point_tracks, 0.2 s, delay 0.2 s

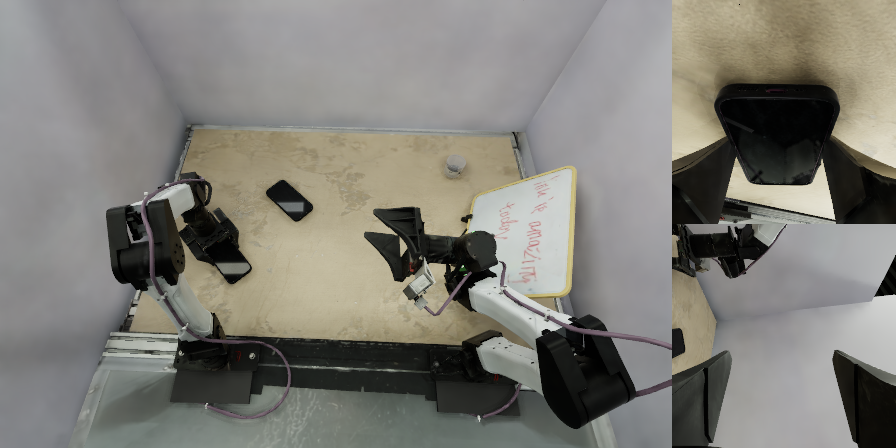R 79 8 712, -99 -10 -9, 12 -50 -86, 88. L -320 78 987, 3 51 86, 75 -58 32, 75. Camera 910, -1 -49 -87
0: (431.9, 233.4, 0.722)
1: (369.4, 239.9, 0.758)
2: (381.0, 214.1, 0.666)
10: (208.1, 230.7, 0.884)
11: (236.7, 241.7, 1.002)
12: (208.0, 262.1, 0.971)

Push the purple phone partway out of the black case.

0: (431.9, 233.4, 0.723)
1: (369.4, 239.9, 0.759)
2: (381.0, 214.1, 0.666)
10: (204.6, 220.7, 0.833)
11: (231.2, 237.1, 0.944)
12: (213.9, 249.1, 0.930)
